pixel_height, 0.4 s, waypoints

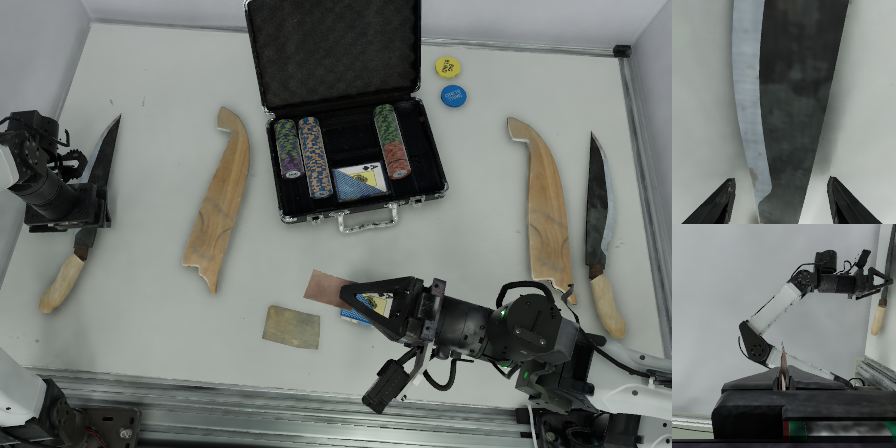R 21 561 148, -96 -7 27, -5 100 7, 4. L -434 829 344, 0 100 2, 100 0 9, 71. Camera 851, 0 92 38, 100 0 0

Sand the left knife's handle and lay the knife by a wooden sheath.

R353295290500500500496 L086225014499500500501
